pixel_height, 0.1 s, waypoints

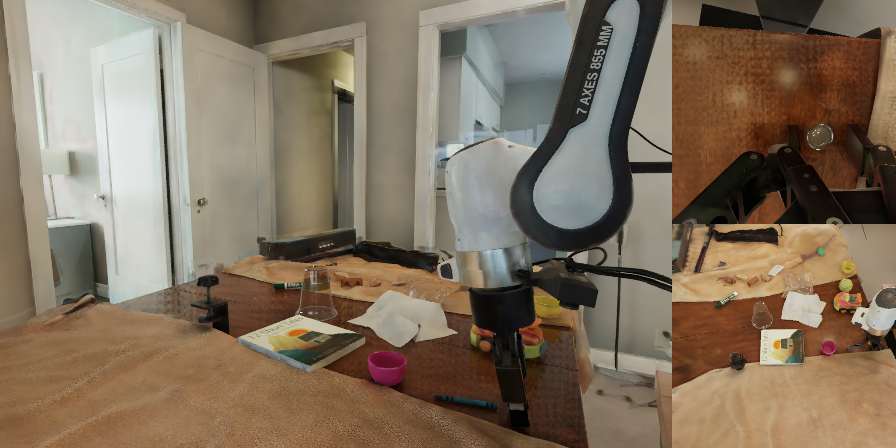R 237 302 468, 18 98 -10, -41 -2 -91, 40. Camera 315, 0 12 99, 100 1 0

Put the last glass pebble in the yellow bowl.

R519409013501500502461
